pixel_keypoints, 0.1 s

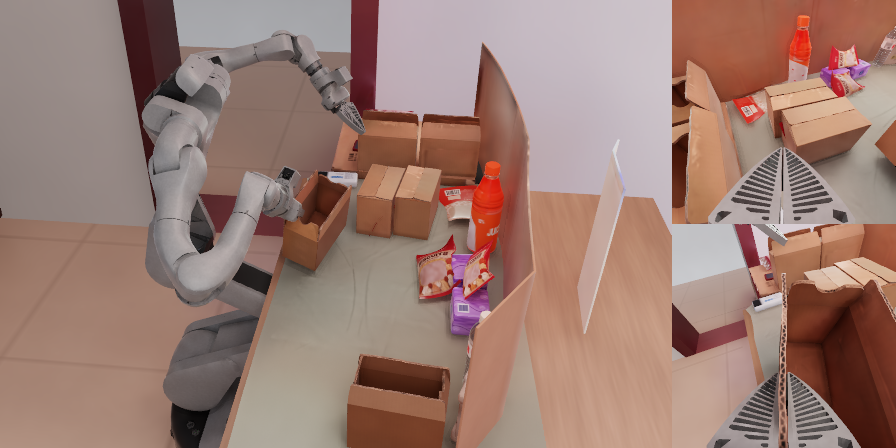R -110 -34 1982, 24 14 96, 89 36 -28, 7. L 84 -310 2262, 61 79 3, -56 46 -69, 0. Camera 1256, 0 -83 -56

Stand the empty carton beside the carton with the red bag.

R460436532466450529472452531
